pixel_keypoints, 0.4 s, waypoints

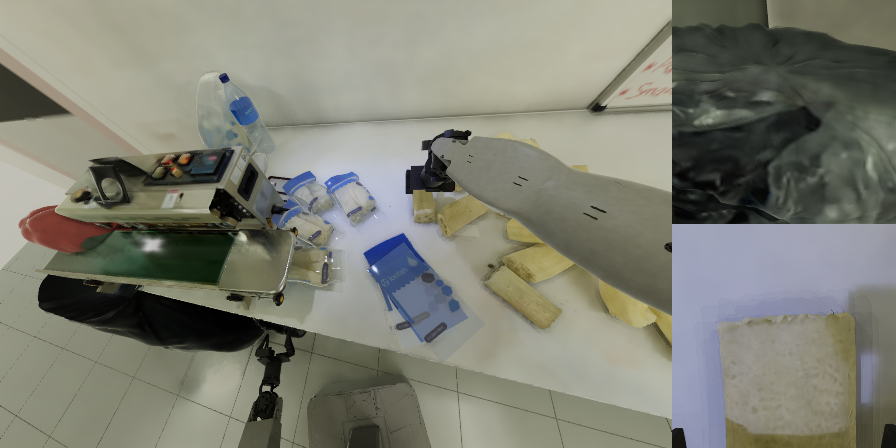R 269 -111 575, 22 13 97, 98 2 -22, 75. L -237 455 770, -8 -62 78, 98 -20 -6, 89. Base. Camera 554, -19 -47 -86

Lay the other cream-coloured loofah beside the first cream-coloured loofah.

R598426532570449527605448523 L437719500455662500430668500 B500500500
